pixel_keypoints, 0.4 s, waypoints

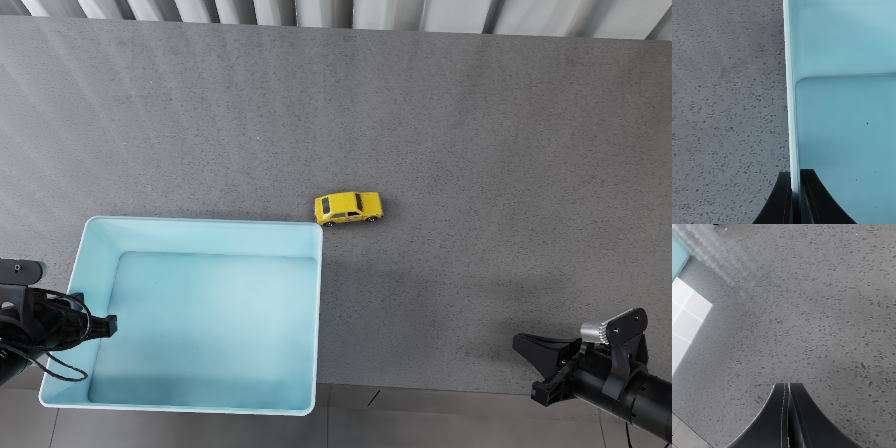R 241 155 620, -60 -23 77, 80 -17 58, 0. L -333 99 609, 2 -22 98, 100 3 -2, 4. Camera 686, 0 -42 -91

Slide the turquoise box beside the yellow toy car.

R784750496680686494688678494 L232677507293608504277609504
